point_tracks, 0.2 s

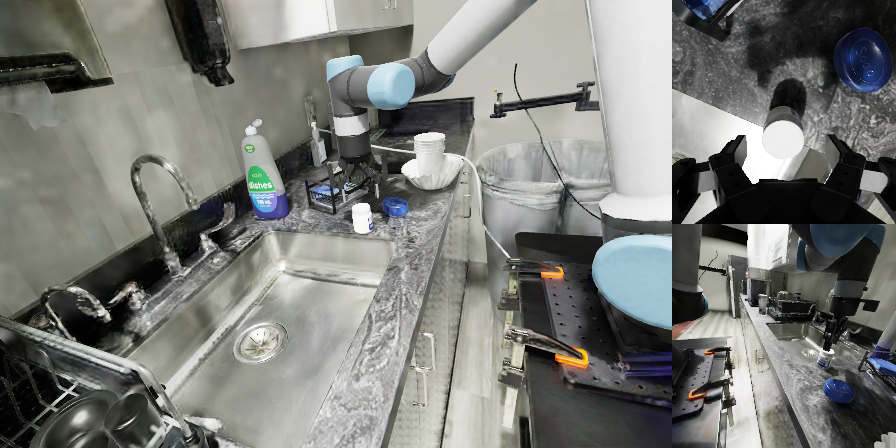R 60 -69 819, 15 87 46, 99 -15 -4, 70. Camera 421, -15 -87 -46
0: (354.5, 147.1, 0.763)
1: (342.2, 198.3, 0.821)
2: (379.1, 192.8, 0.817)

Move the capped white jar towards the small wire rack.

0: (356.4, 167.3, 0.782)
1: (344.5, 216.9, 0.835)
2: (379.8, 209.7, 0.841)
